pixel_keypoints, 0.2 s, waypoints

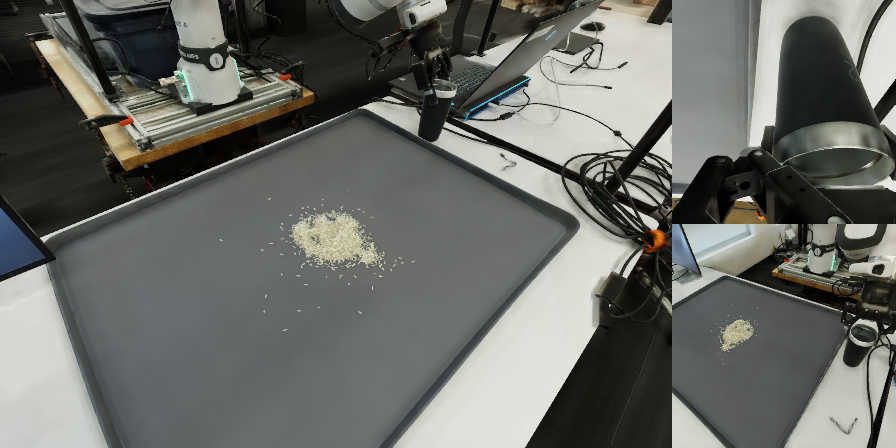R 259 -315 811, 38 84 40, 62 -55 56, 73. Camera 454, 3 -70 -72

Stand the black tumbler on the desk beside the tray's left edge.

R591237503599318517608308489
